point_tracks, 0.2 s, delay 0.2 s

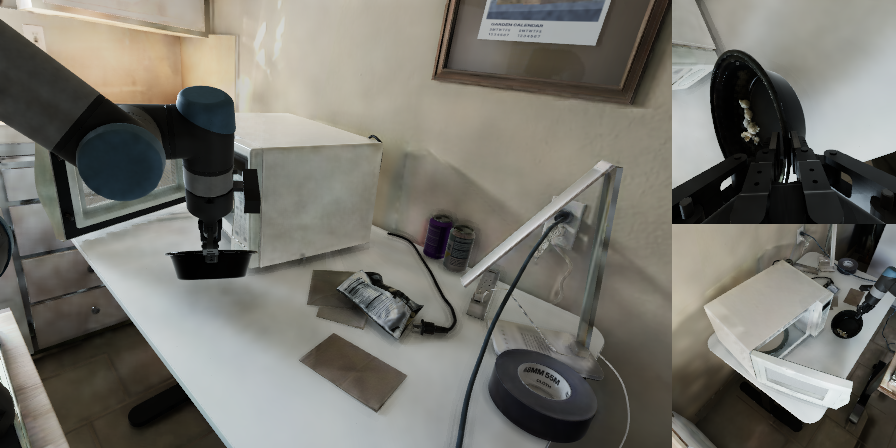R -231 50 716, -19 74 64, 21 67 -71, 10. Camera 490, 11 -92 -38
0: (210.1, 200.6, 0.639)
1: (211.7, 245.5, 0.727)
2: (211.4, 257.0, 0.705)

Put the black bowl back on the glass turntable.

0: (228.1, 200.6, 0.631)
1: (227.9, 251.1, 0.710)
2: (226.9, 258.5, 0.694)
